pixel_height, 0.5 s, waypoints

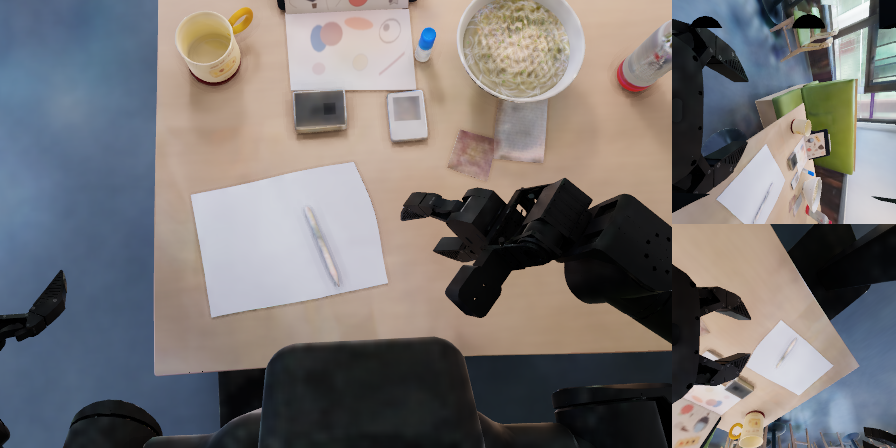R 132 899 140, -40 91 10, -71 -38 60, 68. L -441 882 100, 29 56 78, 94 -1 -34, 108. Camera 1017, 0 99 16, 100 0 0

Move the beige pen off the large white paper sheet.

R365232094509434473486
